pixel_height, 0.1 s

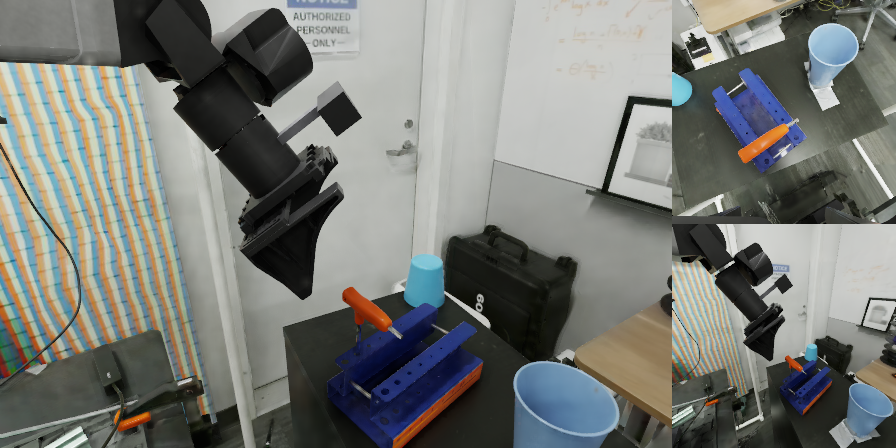R -43 214 366, 58 82 3, 5 1 -100, 74. Camera 455, -1 41 91, 100 3 0

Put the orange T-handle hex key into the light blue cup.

R308277223493534496500
